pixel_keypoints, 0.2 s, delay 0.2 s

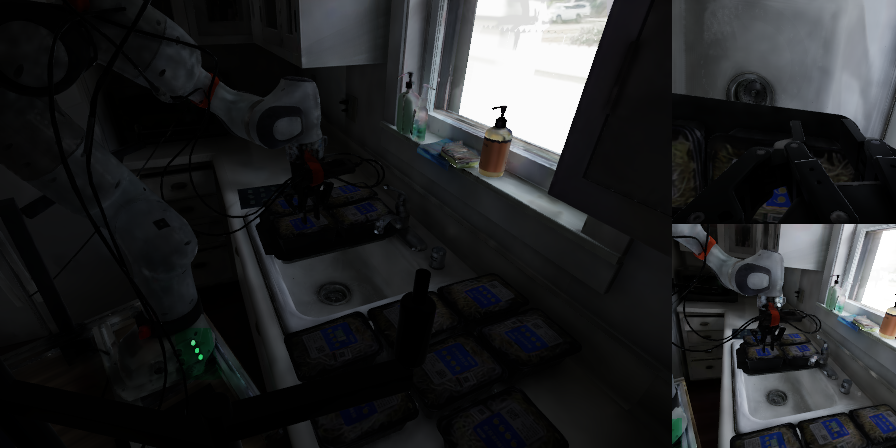R -67 -18 956, 4 84 55, -86 30 -40, 33. Camera 673, 0 -85 -53

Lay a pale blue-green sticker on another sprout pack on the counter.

R466405573479460568459468565
